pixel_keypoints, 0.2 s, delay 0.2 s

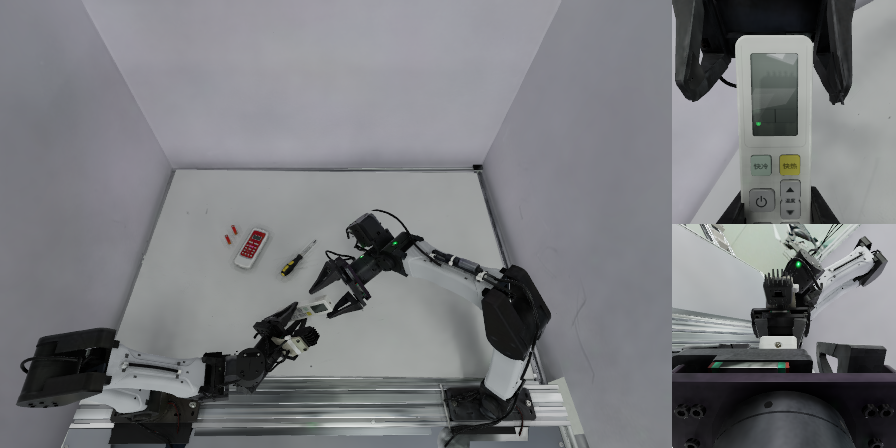R -26 170 780, -79 60 -15, -53 -78 -33, 69. L -88 204 812, 53 -61 59, 52 78 35, 36. Camera 964, 0 -56 -83

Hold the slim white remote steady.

R530567501498635505478597507 L429696500465636492459627507
